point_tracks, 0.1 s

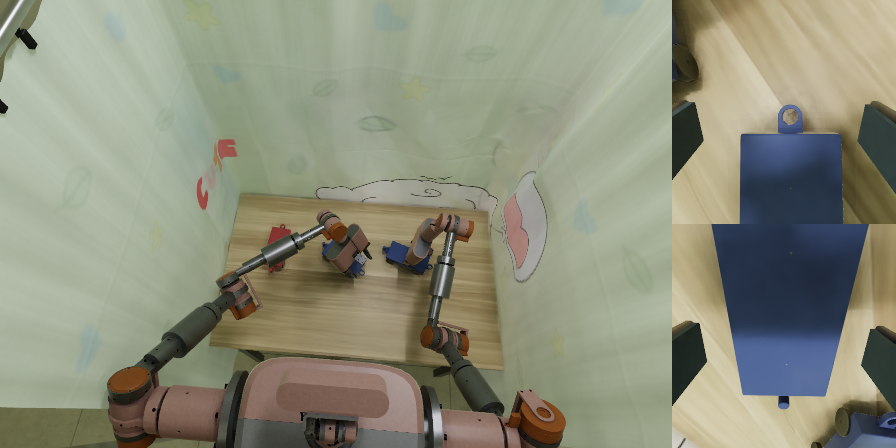R 266 102 1412, -15 38 92, -41 82 -40, 78. L 88 145 1379, 41 57 71, -63 74 -23, 78. Camera 1399, 1 -43 -90
0: (421.9, 241.4, 1.302)
1: (414.9, 241.2, 1.432)
2: (405.6, 264.3, 1.392)
10: (347.6, 247.5, 1.293)
11: (352.4, 276.5, 1.367)
12: (369.5, 254.9, 1.390)

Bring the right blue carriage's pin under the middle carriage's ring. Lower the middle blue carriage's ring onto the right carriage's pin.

0: (419.5, 241.9, 1.310)
1: (412.8, 241.6, 1.439)
2: (403.5, 264.7, 1.400)
10: (345.4, 248.4, 1.303)
11: (350.2, 277.1, 1.377)
12: (367.3, 255.7, 1.399)
